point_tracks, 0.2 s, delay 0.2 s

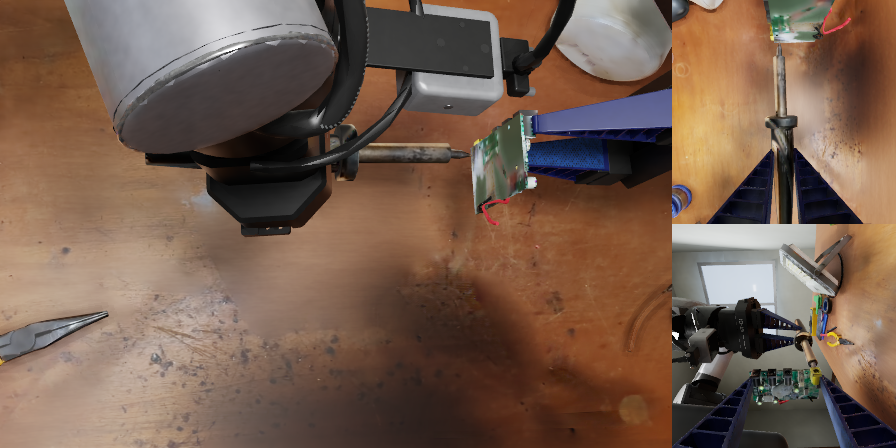R 106 -49 579, -97 0 -23, -22 18 96, 67. L -24 -41 569, 15 17 97, 4 98 -18, 21. Camera 709, 23 -19 -95
0: (711.9, 141.5, 0.607)
1: (556.4, 116.4, 0.538)
2: (494.7, 156.9, 0.621)
10: (240.5, 83.8, 0.452)
11: (294.0, 186.3, 0.565)
12: (291.3, 115.0, 0.572)

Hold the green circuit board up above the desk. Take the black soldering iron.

0: (711.6, 141.5, 0.607)
1: (539.9, 127.0, 0.557)
2: (507.2, 148.6, 0.602)
10: (252.3, 83.6, 0.453)
11: (302.4, 167.1, 0.568)
12: (301.1, 132.3, 0.571)
